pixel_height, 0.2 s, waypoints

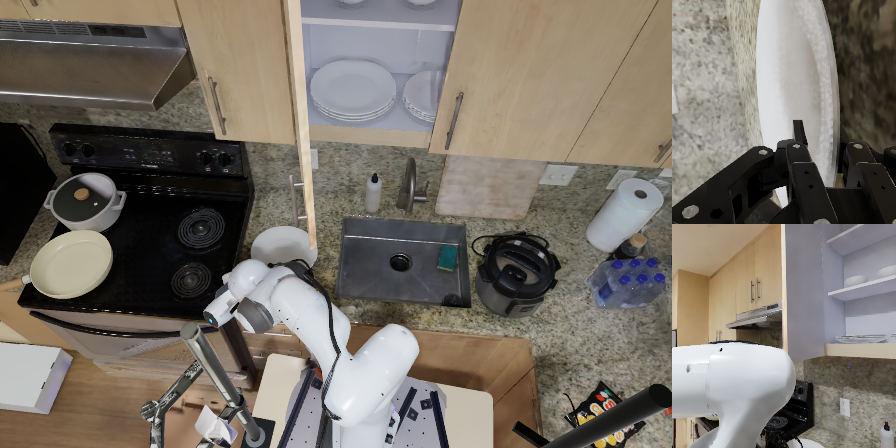R -256 1591 917, 47 40 79, -21 92 -34, 22. Camera 1637, 0 82 58, 100 0 0

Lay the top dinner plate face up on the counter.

R270273027486500507505
